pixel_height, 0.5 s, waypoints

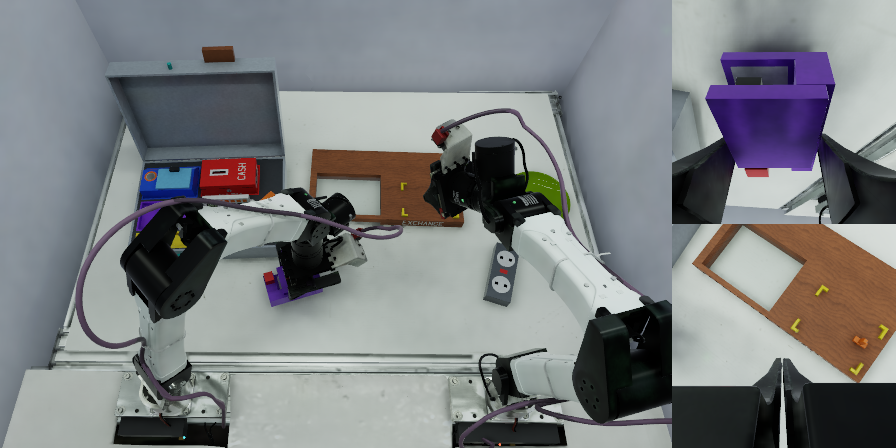R 179 783 504, -49 59 65, 83 7 56, 0. L -88 925 388, -2 100 -1, 31 0 -95, 64. Camera 976, 0 87 49, 100 0 0

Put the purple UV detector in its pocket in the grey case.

R429194193 L259250127500506497487
